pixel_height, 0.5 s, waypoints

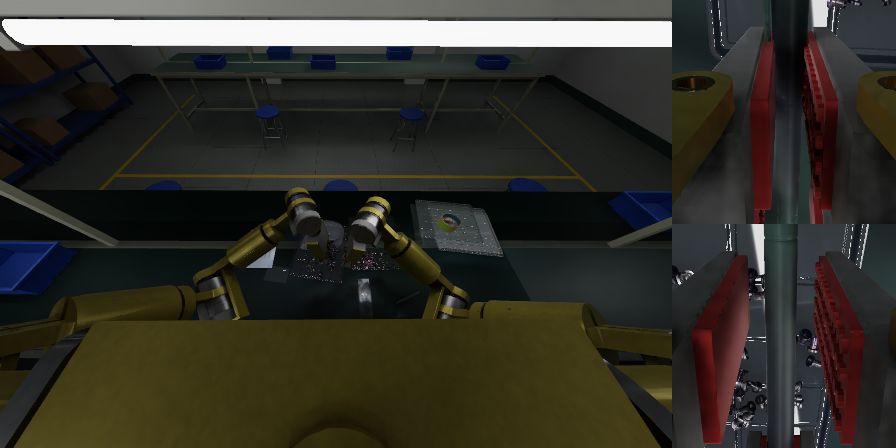R 38 705 301, -19 98 2, -12 -1 -99, 19. L -30 696 309, 19 98 -2, 12 0 99, 8. Base. Camera 836, 0 83 57, 100 0 0

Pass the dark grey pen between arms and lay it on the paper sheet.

R355262135501499500510 L319257140501498500495 B500500500
